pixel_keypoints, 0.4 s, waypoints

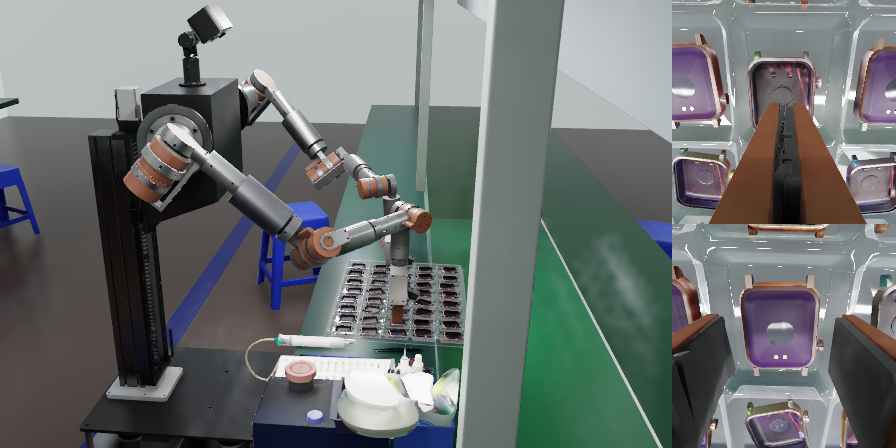R 163 237 1810, 0 94 35, -10 34 -93, 42. L 173 159 1972, 8 94 33, -11 34 -94, 0. Camera 874, 0 -94 -34

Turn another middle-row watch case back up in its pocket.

R563555494562611492562625496 L559537505560600497561589512
